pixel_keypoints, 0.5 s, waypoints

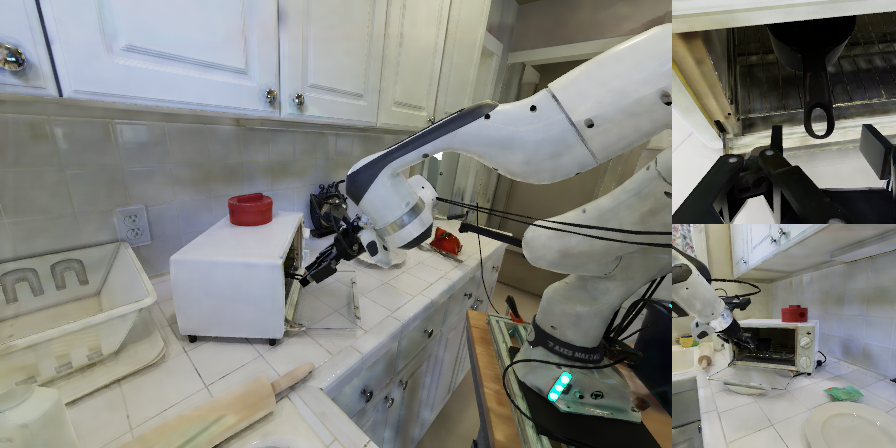R -71 124 654, -76 58 28, 12 -30 95, 60. Camera 447, 5 -95 -32

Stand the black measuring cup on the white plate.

R497541508455596503463569512
